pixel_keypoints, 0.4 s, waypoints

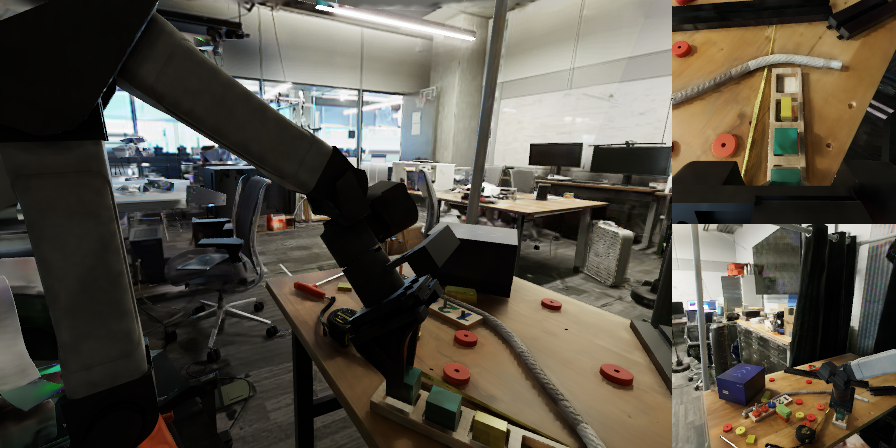R 79 183 413, 54 83 -12, -52 22 -82, 30. Camera 316, 1 -98 -22

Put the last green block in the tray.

R513610514565728482558742542
